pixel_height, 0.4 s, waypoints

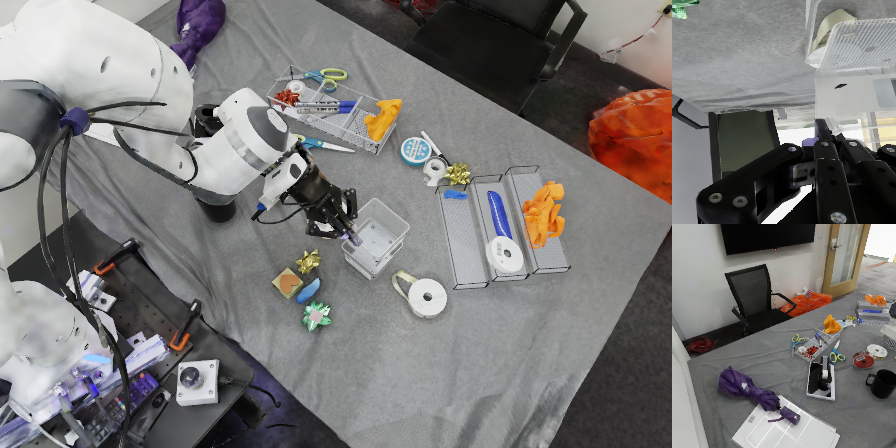R 37 820 382, 63 57 -52, 68 -10 72, 3. Camera 985, 0 89 45, 100 0 0

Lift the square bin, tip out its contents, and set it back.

R354247129500500500497
